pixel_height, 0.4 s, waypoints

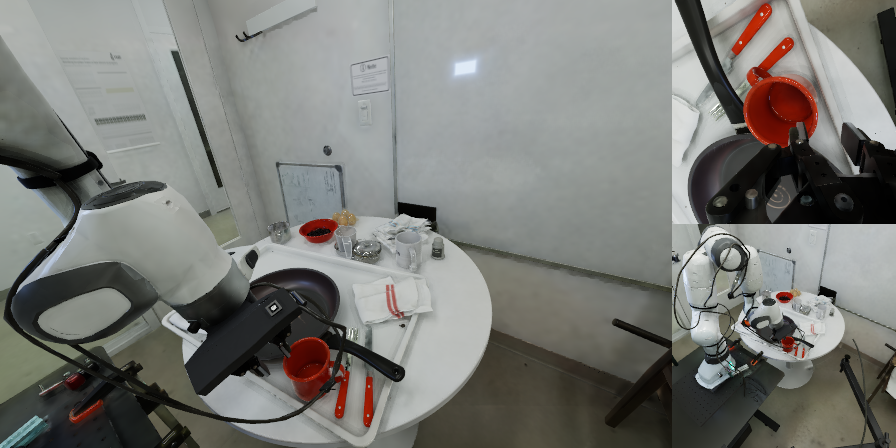R -160 385 286, 19 97 14, -79 23 -57, 38. Camera 517, -6 44 90, 99 14 0

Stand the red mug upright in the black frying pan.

R288373077500500500499
